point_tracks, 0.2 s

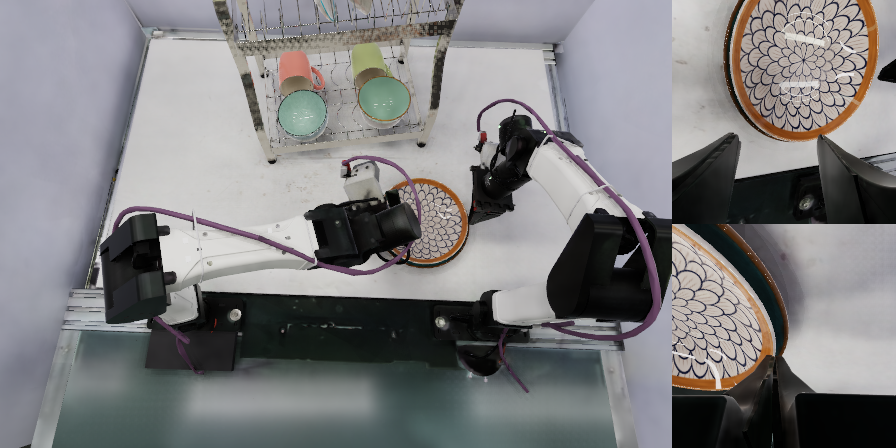R 301 -15 799, -14 29 95, 99 12 11, 0. L 104 12 719, 35 -30 89, 88 -23 -42, 60. Camera 827, 0 -30 -95
0: (504.3, 197.3, 0.686)
1: (468.6, 216.5, 0.798)
2: (477.2, 217.6, 0.800)
10: (373.0, 252.1, 0.612)
11: (408.0, 225.5, 0.702)
12: (370.0, 234.3, 0.736)

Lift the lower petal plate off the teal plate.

0: (501.1, 199.5, 0.693)
1: (466.0, 218.7, 0.805)
2: (474.5, 219.8, 0.807)
10: (373.0, 252.1, 0.612)
11: (408.1, 225.4, 0.702)
12: (369.9, 234.3, 0.736)
